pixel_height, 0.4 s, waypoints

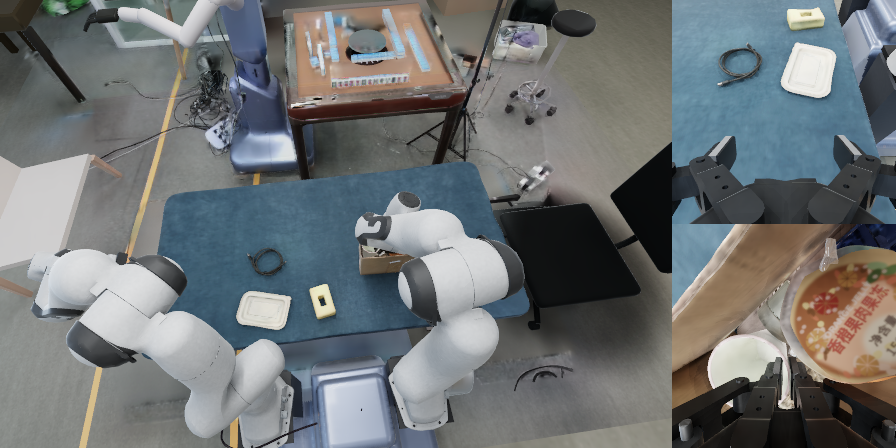R 131 1136 554, -19 98 -1, 77 14 -62, 7. L -596 1037 387, 70 71 9, 13 0 -99, 85. Camera 1233, -2 86 50, 100 3 0

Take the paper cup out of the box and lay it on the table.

R379249103500500501501 L163284197500500500501
